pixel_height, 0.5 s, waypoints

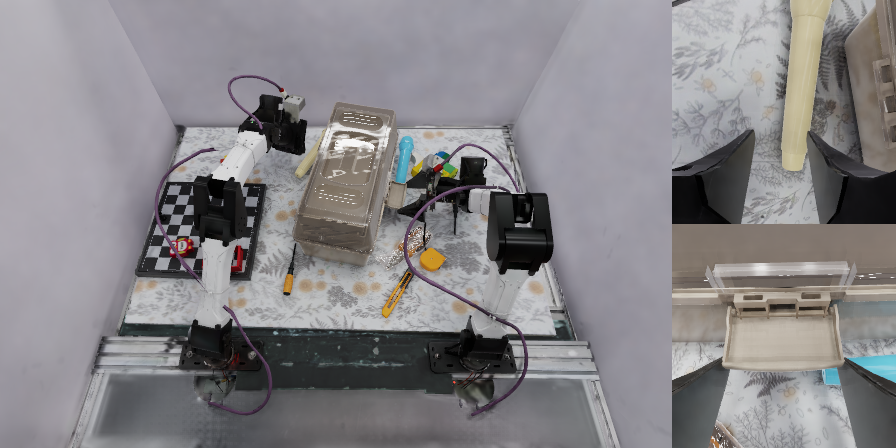R 171 861 603, -95 20 25, 26 2 97, 89. L -141 854 794, 35 69 63, 91 -9 -41, 45. Camera 947, -2 86 52, 100 2 0

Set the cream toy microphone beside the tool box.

R404197086500500500489 L303146086499509499501
